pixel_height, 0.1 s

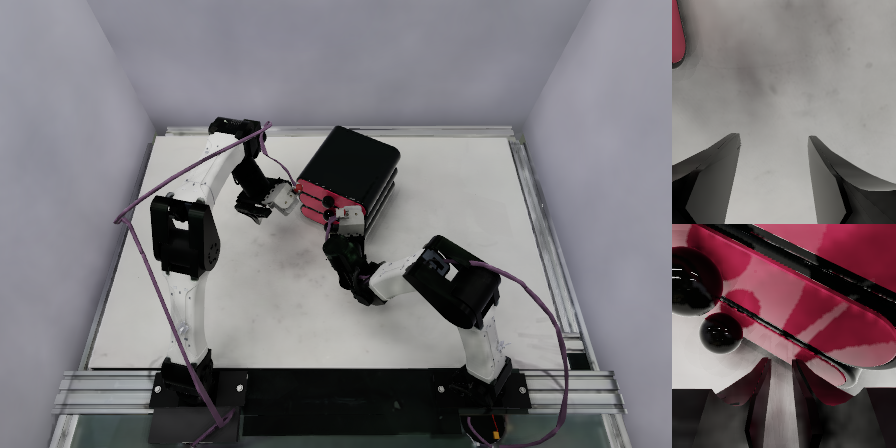R 25 926 520, -4 33 94, 100 -2 5, 14. L -175 850 541, 35 91 -22, -49 -2 -87, 53. Camera 965, 0 86 51, 100 0 0

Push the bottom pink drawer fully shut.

R345237044501501501540 L265212117501499500499
